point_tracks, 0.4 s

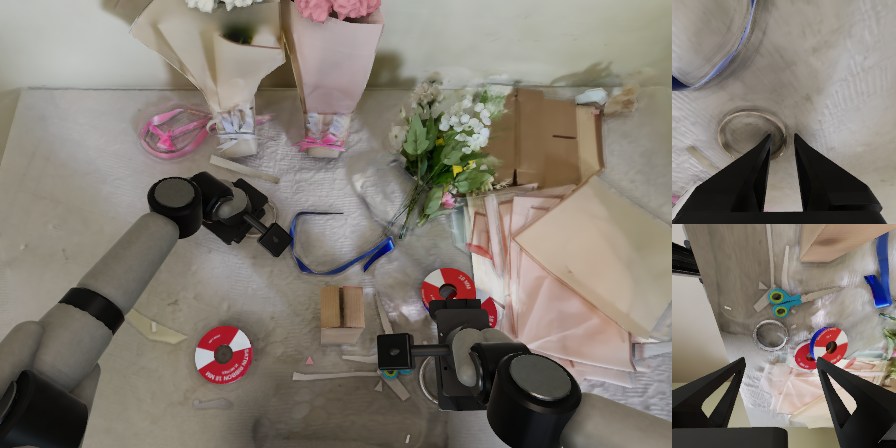R 158 187 608, -3 36 93, -2 -93 36, 89. L -171 9 790, -4 37 93, -60 74 -31, 27. Camera 764, 3 -36 -93
0: (475.1, 348.6, 0.496)
1: (451.7, 397.9, 0.588)
2: (443.2, 317.3, 0.628)
10: (230.7, 202.0, 0.679)
11: (234.6, 238.5, 0.783)
12: (251.6, 219.6, 0.798)

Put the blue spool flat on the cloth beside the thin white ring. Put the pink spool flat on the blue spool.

0: (475.6, 349.4, 0.498)
1: (452.2, 398.4, 0.590)
2: (443.4, 318.0, 0.629)
10: (222.7, 214.0, 0.638)
11: (227.0, 251.8, 0.742)
12: (247.2, 228.8, 0.758)
